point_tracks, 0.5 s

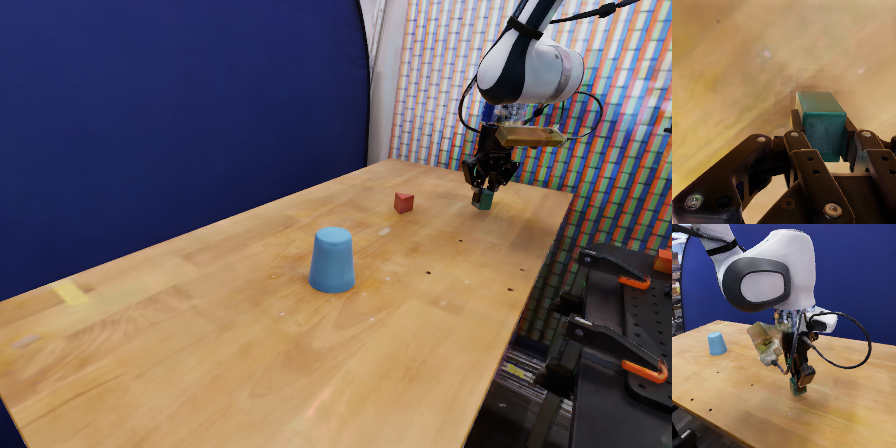R 344 -62 839, -5 90 43, -97 5 -23, 28. Camera 330, 3 -91 -41
0: (495.2, 146.3, 0.788)
1: (491.7, 197.0, 0.844)
2: (473.7, 197.6, 0.834)

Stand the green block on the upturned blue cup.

0: (476.1, 141.0, 0.723)
1: (469.4, 196.8, 0.774)
2: (461.1, 197.2, 0.770)
